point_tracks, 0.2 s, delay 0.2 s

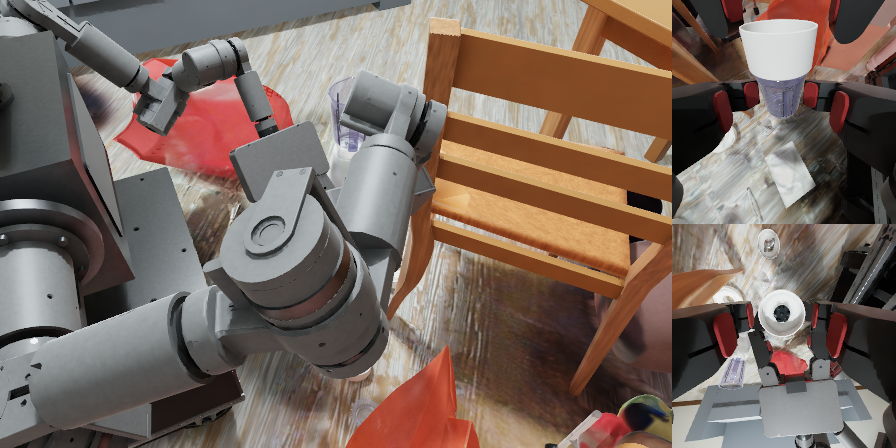R -1 57 969, -24 37 90, -90 26 -35, 106. L -28 82 1048, 36 91 22, -85 41 -34, 55. Camera 1179, 0 -65 -76
0: (352.2, 231.1, 0.862)
1: (364.0, 244.2, 0.991)
2: (305.9, 262.6, 0.947)
10: (301.4, 211.0, 1.022)
11: (307.4, 270.9, 1.036)
12: (337.6, 255.3, 1.061)

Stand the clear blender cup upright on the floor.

0: (359.9, 221.2, 0.822)
1: (371.1, 236.2, 0.951)
2: (310.9, 255.0, 0.908)
10: (301.5, 210.4, 1.020)
11: (309.8, 269.3, 1.035)
12: (335.7, 256.0, 1.057)
